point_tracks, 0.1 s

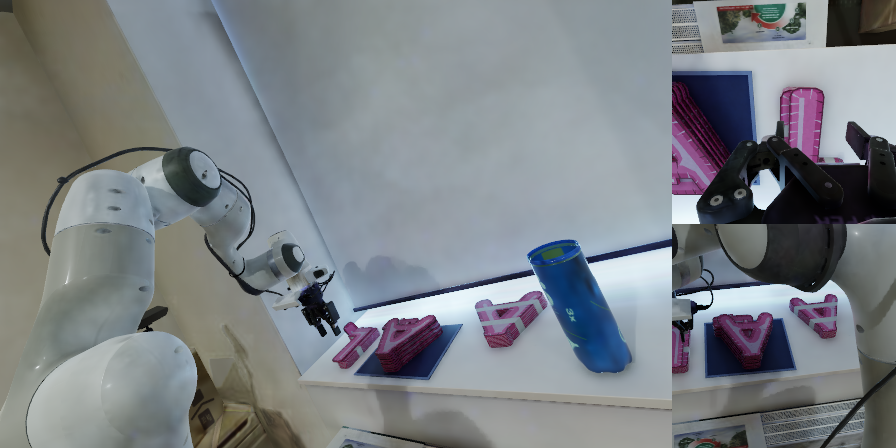R -17 337 965, 46 89 2, -62 30 72, 66. Camera 421, -45 -89 -2
0: (312.5, 298.9, 0.963)
1: (339.2, 332.5, 0.934)
2: (322.2, 333.8, 0.997)

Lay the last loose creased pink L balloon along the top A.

0: (313.5, 303.3, 0.960)
1: (340.2, 337.1, 0.932)
2: (323.3, 338.1, 0.994)
